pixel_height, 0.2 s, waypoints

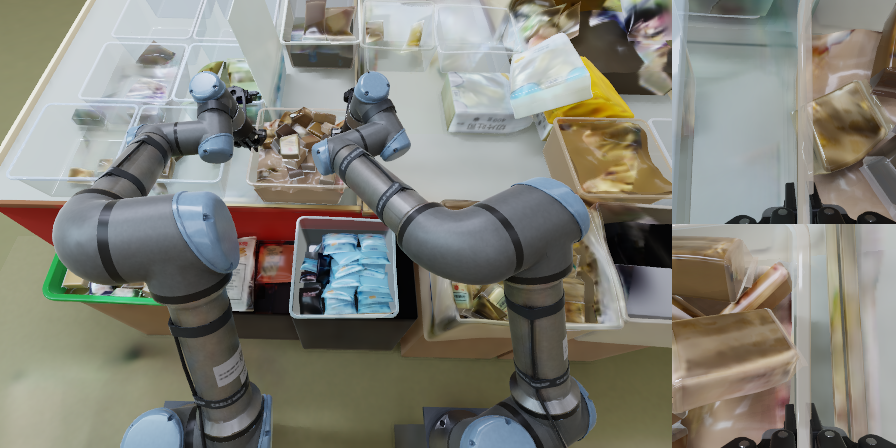R 49 867 744, -13 96 26, 99 14 -2, 11. L -240 867 739, 14 96 25, 99 -14 -2, 11. Camera 999, 1 88 48, 100 -1 0

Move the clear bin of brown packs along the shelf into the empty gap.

R349143150501500500489 L253143151500500500489
